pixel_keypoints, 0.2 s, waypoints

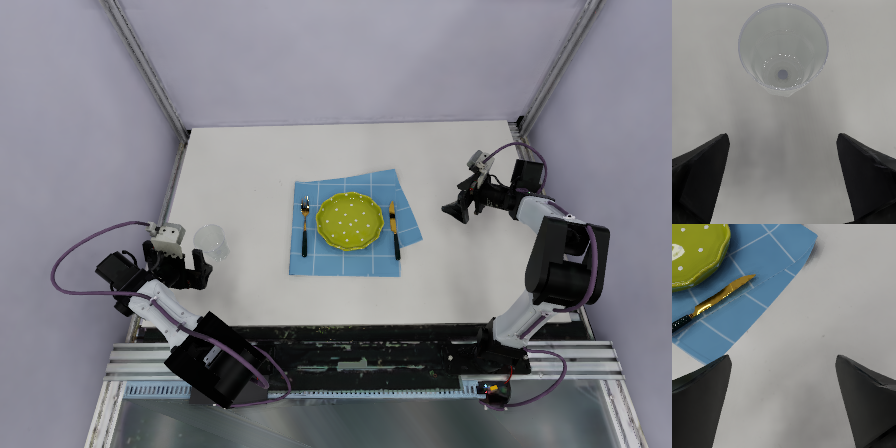R 319 -75 1007, -74 -26 62, 59 -70 40, 88. L -361 100 924, 20 -42 89, 98 15 -14, 88. Camera 955, -3 -50 -87

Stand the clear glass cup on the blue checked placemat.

R661474499606480498626438501 L329594511379557504338543506
